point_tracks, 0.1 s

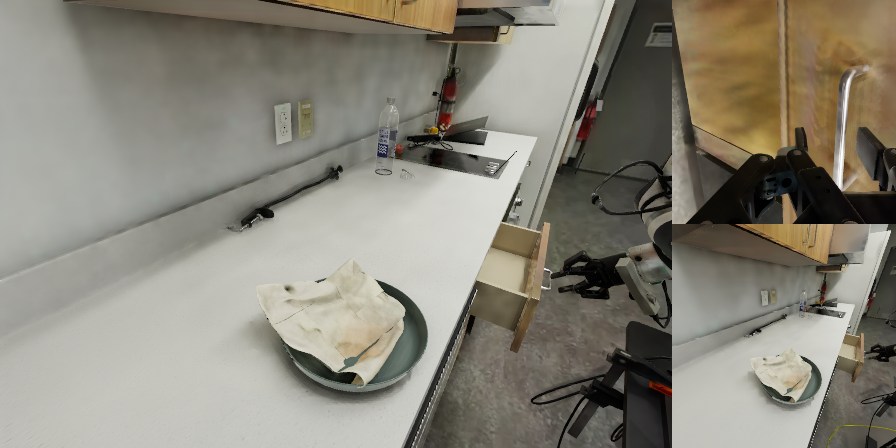R 618 163 912, -65 36 67, -52 -85 -5, 42. Camera 633, 3 -88 -47
0: (611.6, 271.2, 0.832)
1: (564.7, 292.1, 0.914)
2: (553.7, 273.3, 0.911)

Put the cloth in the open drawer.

0: (623.6, 245.8, 0.794)
1: (579.3, 275.2, 0.872)
2: (564.1, 256.8, 0.874)
